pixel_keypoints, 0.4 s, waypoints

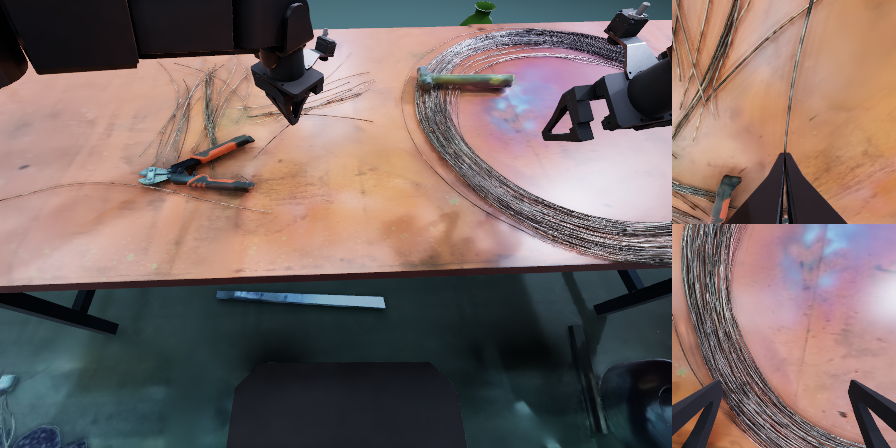R 360 -142 440, -9 11 99, 98 -19 11, 99. L -77 -191 538, -1 51 86, 76 56 -32, 1. Base. Camera 429, 0 -50 -87

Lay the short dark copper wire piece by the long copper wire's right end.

R842285500707366500777347500 L373323340404422373399413373 B500500500
